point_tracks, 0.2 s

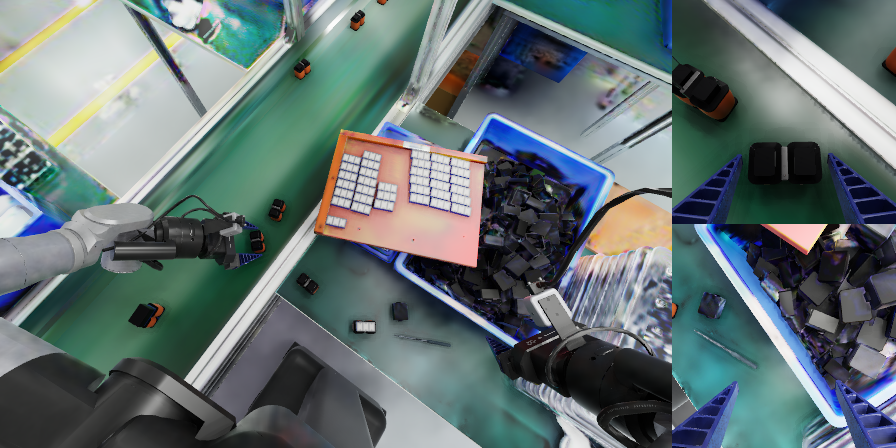R 315 193 530, -14 -5 99, 93 -36 11, 80. L -206 45 757, 69 7 72, 22 93 -29, 72. Camera 756, 0 -30 -95
0: (571.2, 365.1, 0.411)
1: (485.4, 341.5, 0.524)
2: (532.9, 319.5, 0.535)
10: (210.3, 240.3, 0.671)
11: (259.1, 258.7, 0.744)
12: (254.3, 224.9, 0.771)

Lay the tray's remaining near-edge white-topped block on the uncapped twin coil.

0: (571.5, 365.1, 0.411)
1: (485.5, 341.5, 0.524)
2: (533.0, 319.4, 0.536)
10: (210.6, 240.0, 0.671)
11: (259.5, 258.8, 0.744)
12: (254.5, 224.4, 0.771)
